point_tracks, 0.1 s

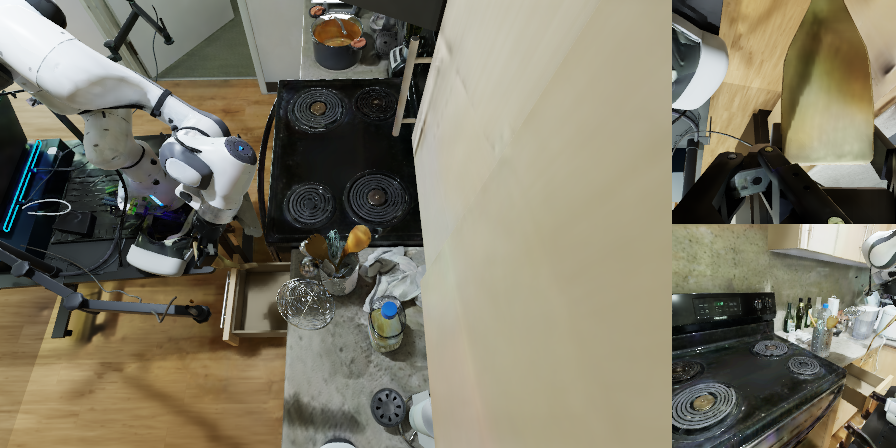R -348 79 906, -48 66 58, 38 75 -53, 61. Camera 1117, -1 -44 -90
0: (209.5, 224.1, 0.836)
1: (193.4, 243.0, 0.928)
2: (199.2, 269.0, 0.884)

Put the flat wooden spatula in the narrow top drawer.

0: (205.8, 237.0, 0.872)
1: (192.4, 256.2, 0.959)
2: (192.8, 269.7, 0.937)
